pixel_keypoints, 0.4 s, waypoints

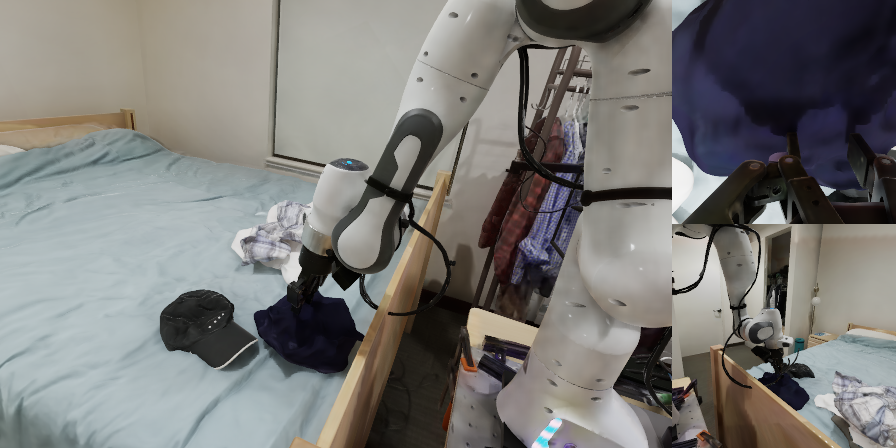R -75 177 770, -29 82 49, -50 31 -81, 41. Camera 592, 10 -91 -41

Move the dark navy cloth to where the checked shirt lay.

R482533479477587490457611471
